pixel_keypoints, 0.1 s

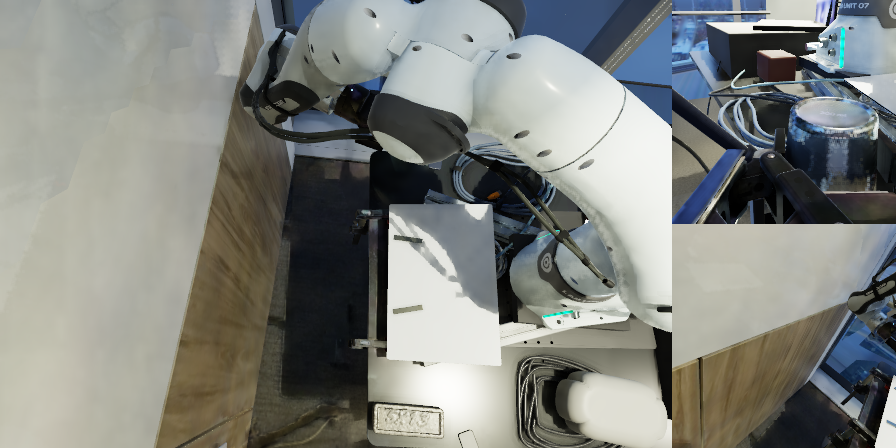R 155 -185 849, 88 48 -6, -47 83 -29, 62. Camera 838, 0 -30 -95

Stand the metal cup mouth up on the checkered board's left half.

R526335417587369411579390412
